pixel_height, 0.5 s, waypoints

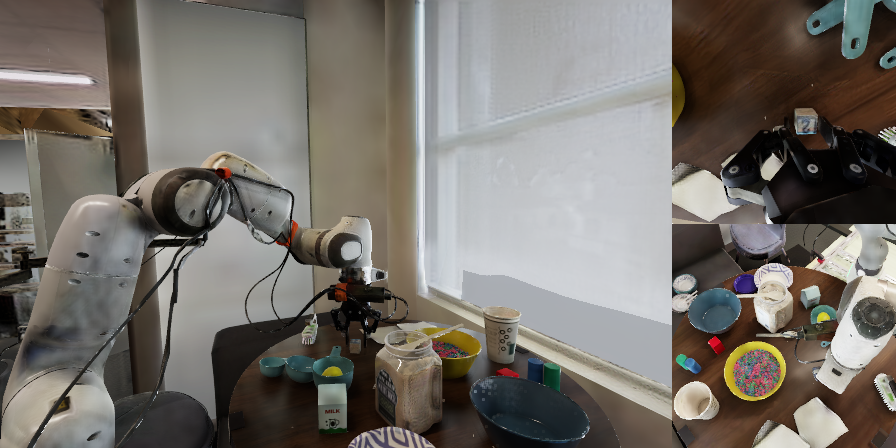R 48 391 875, 0 100 -1, -98 0 21, 46. Camera 416, 0 7 100, 100 2 0

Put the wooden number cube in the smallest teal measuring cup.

R355343023501498500455
